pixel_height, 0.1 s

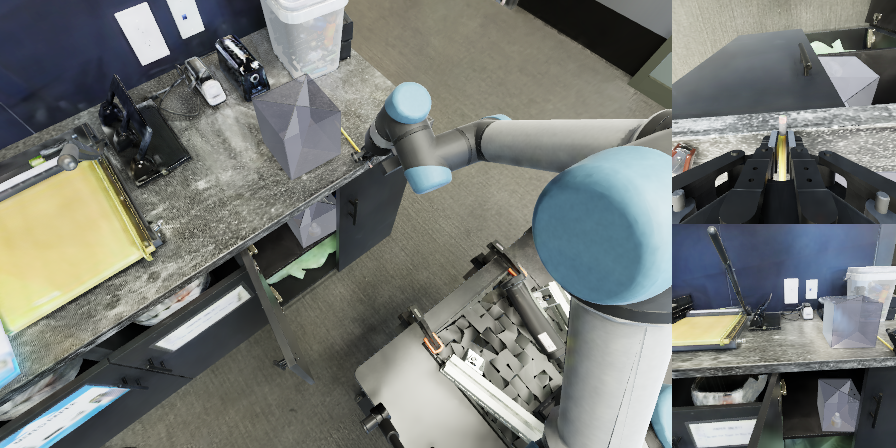R 81 742 562, -17 94 29, -85 0 -52, 7. Camera 1147, 0 89 45, 100 0 0

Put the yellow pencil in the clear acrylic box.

R368155417500500500494
